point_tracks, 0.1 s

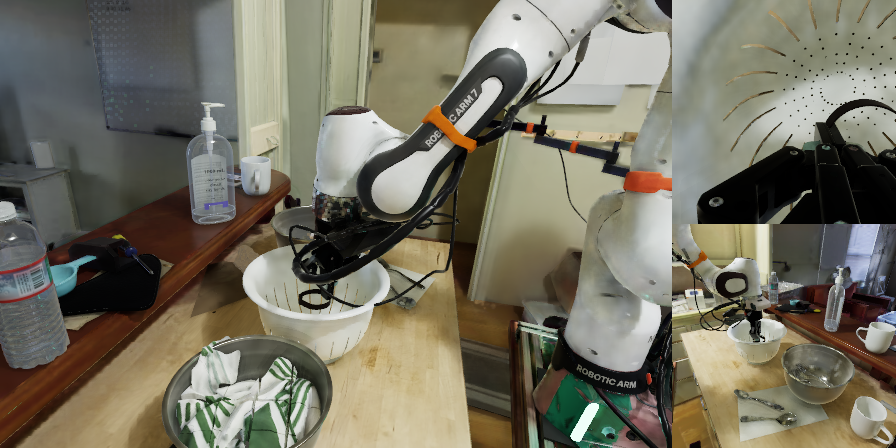R -17 132 739, -10 89 44, -78 20 -59, 3. Camera 511, 5 -92 -38
0: (333.6, 237.7, 0.686)
1: (332.2, 290.3, 0.746)
2: (322.6, 294.0, 0.732)

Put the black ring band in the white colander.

0: (326.7, 259.9, 0.694)
1: (325.7, 310.7, 0.752)
2: (317.3, 314.1, 0.741)
